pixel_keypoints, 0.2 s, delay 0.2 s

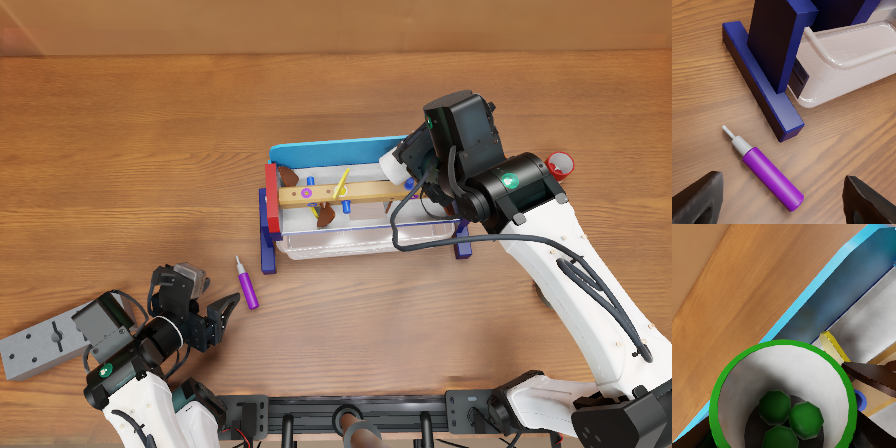R 119 -103 731, -23 -29 93, 66 66 37, 51. L -195 113 801, 49 -44 75, 87 33 -37, 59. Camera 917, 1 -33 -94

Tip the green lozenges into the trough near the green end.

R644404524576369505590421505 L328669500403617499363587501
